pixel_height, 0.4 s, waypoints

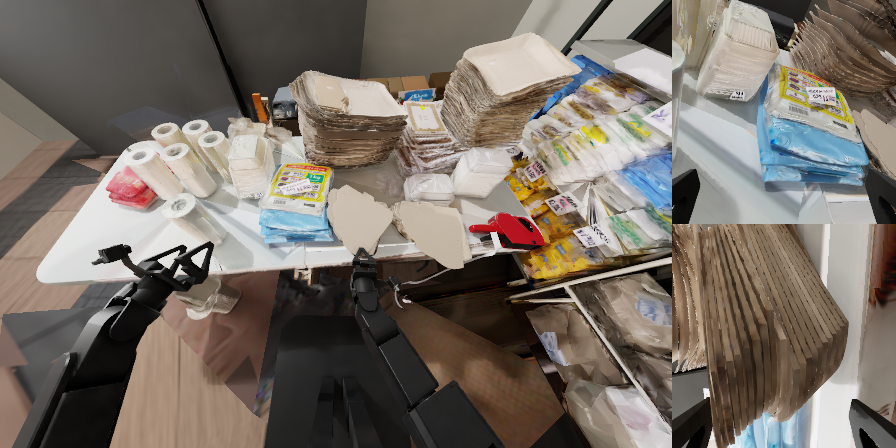R 84 586 210, 0 36 93, 0 93 -36, 79. L -327 409 172, 22 27 94, 91 -40 -10, 99. Base. Camera 652, 1 86 51, 100 -1 0

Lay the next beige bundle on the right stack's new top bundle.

R360268061499500499502 L194248243500500500501 B500500500
